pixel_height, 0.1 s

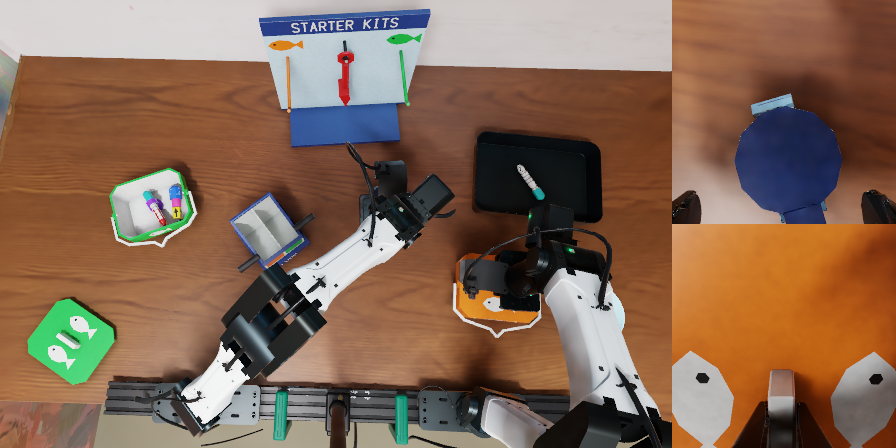R 313 795 78, 0 100 -1, 10 1 100, 9. L 96 822 251, -5 87 48, 100 3 5, 65. Camera 874, 0 97 25, 100 0 0

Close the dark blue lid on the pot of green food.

R501286079500500500491 L383198050502499498501
